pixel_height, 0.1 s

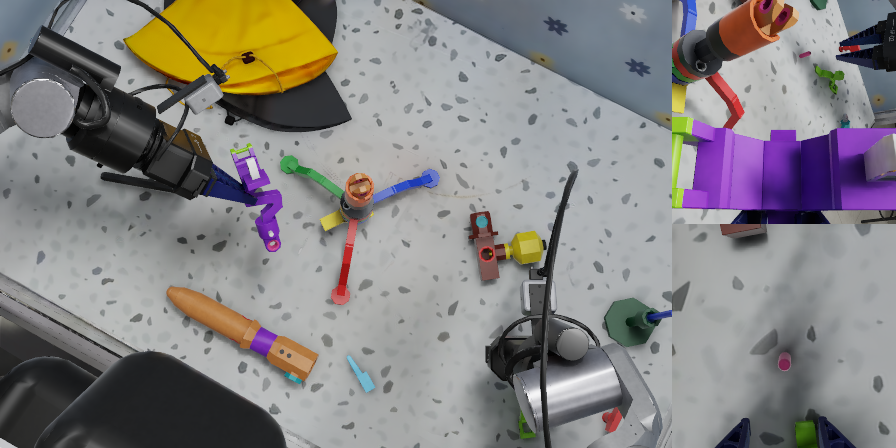R 259 1226 51, -2 97 25, 100 2 1, 36. L -110 1077 238, 81 52 -26, 30 -76 -58, 14. Camera 1317, 0 98 18, 100 0 0

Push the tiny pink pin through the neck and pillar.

R521349091500500500499 L269190259517508504486
